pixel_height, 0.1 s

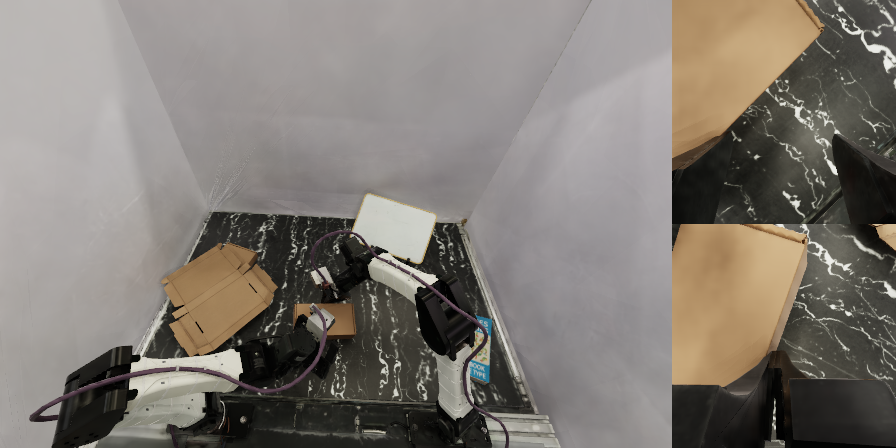R -16 791 405, -77 57 -28, -41 -11 91, 2. L -13 793 268, 59 59 55, 74 -13 -66, 79. Camera 887, 2 73 68, 100 -3 0

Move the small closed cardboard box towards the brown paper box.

R329319088487494494499 L309345083507473508501
